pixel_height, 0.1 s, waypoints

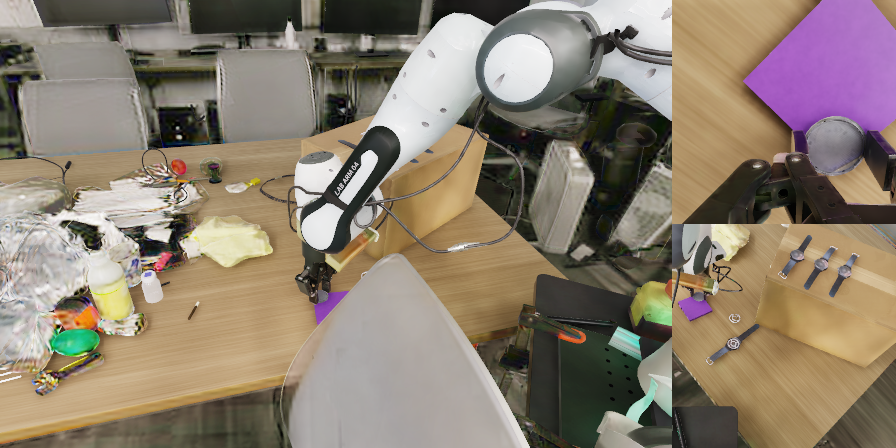R -19 677 724, 1 100 -2, -57 -1 -82, 39. Camera 700, 2 55 83, 100 -3 0

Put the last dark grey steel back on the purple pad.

R319293022502502500461
